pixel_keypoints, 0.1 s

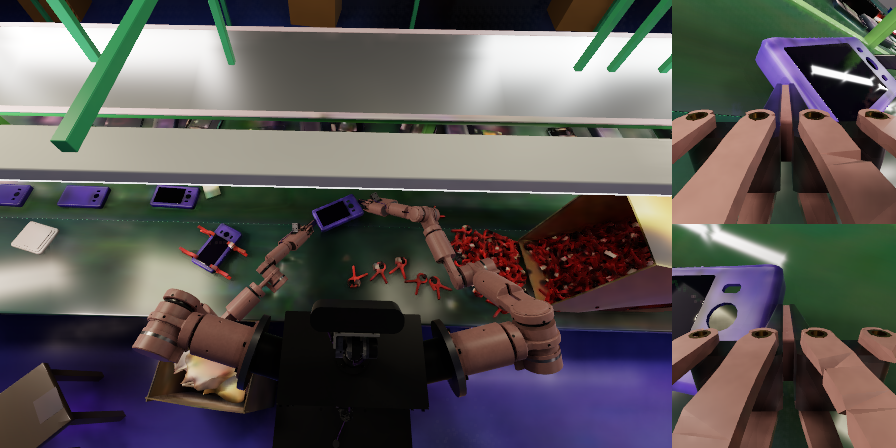R 110 -95 1407, -51 -18 84, 80 -44 40, 0. L -96 -3 1372, 47 -46 76, 84 -5 -54, 0. Camera 1253, 0 -48 -88

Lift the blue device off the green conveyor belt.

R538484486518480485522477485 L456534483474512483471512483
